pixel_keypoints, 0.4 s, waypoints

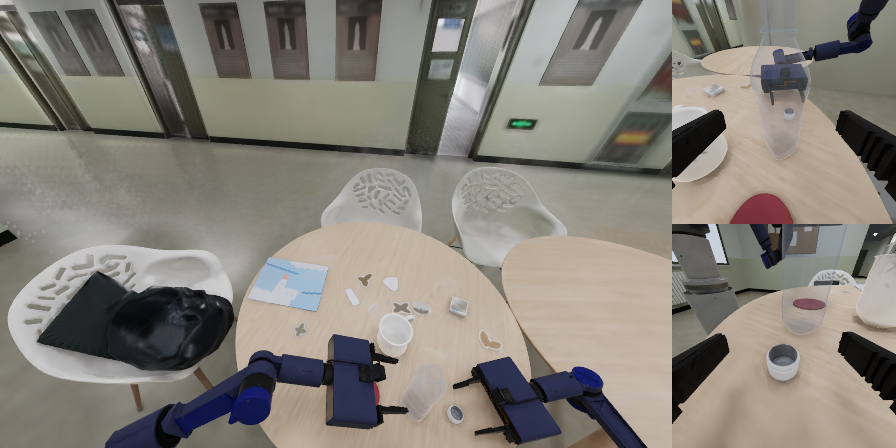R 315 435 542, -97 25 2, -14 -61 78, 82. L 128 341 486, 94 26 19, 0 60 -80, 82. Base. Camera 725, 0 -79 -61

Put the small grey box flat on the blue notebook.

R682754499646814500621735500 L461683586513722634506654604 B500500500
